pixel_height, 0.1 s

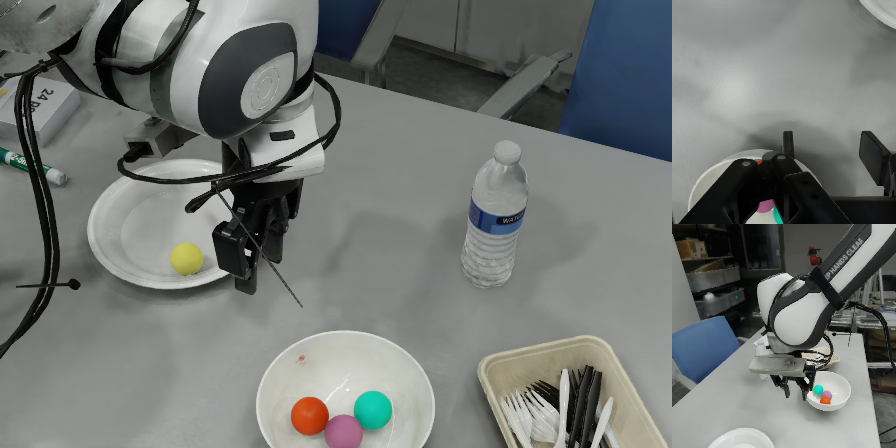R -79 696 628, -7 99 -11, 43 13 89, 53. Camera 835, 0 71 71, 100 0 0

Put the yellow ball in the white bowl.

R226220121491530508499
